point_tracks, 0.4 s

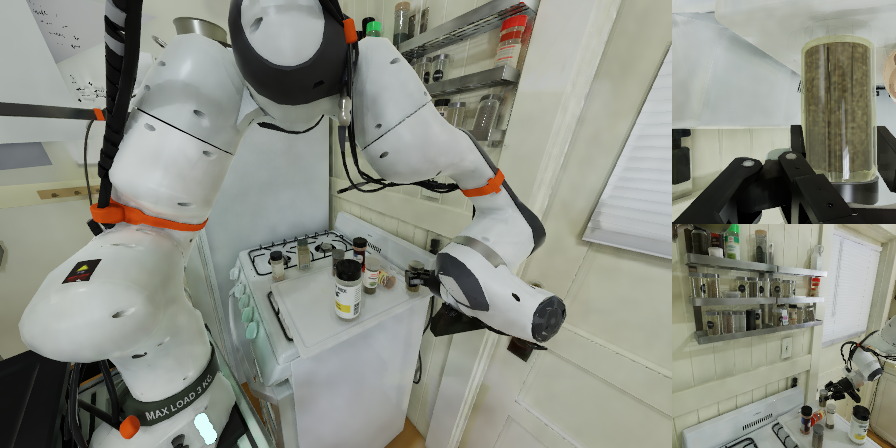R 238 146 633, -17 3 98, -98 5 -17, 44. Camera 500, 1 -93 -36
0: (442.4, 282.5, 0.515)
1: (425.5, 271.9, 0.638)
2: (405.8, 273.9, 0.627)

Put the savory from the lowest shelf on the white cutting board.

0: (438.9, 285.7, 0.523)
1: (416.8, 274.5, 0.643)
2: (409.5, 275.2, 0.639)
